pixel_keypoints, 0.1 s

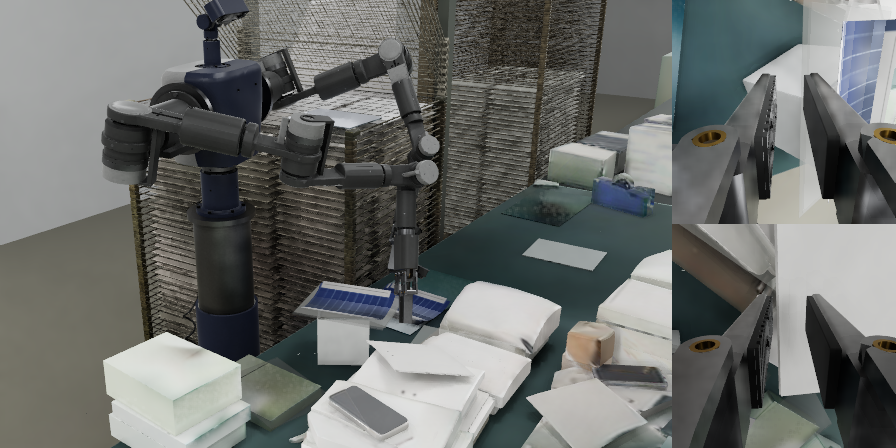R 164 220 1727, -2 99 -13, 22 -12 -97, 18. L 153 111 1945, -23 90 -38, -25 -43 -87, 14. Camera 951, 0 -94 -34

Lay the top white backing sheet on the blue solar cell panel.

R568568502565643502572643499 L566502500556557498558567502
